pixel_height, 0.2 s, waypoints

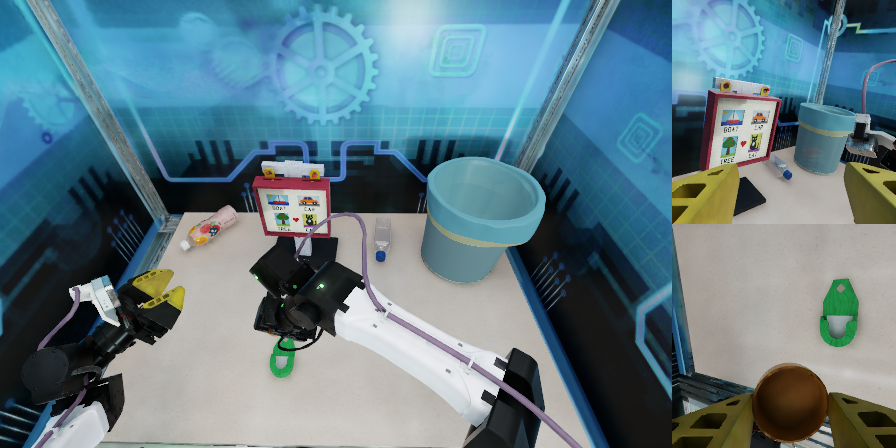R -122 578 288, -44 87 23, 89 46 -3, 38. L -299 483 321, 67 -26 69, 66 -21 -72, 57. Camera 807, -1 72 69, 100 1 0

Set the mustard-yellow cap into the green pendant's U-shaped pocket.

R279328180511502483462 L158284320505495512501
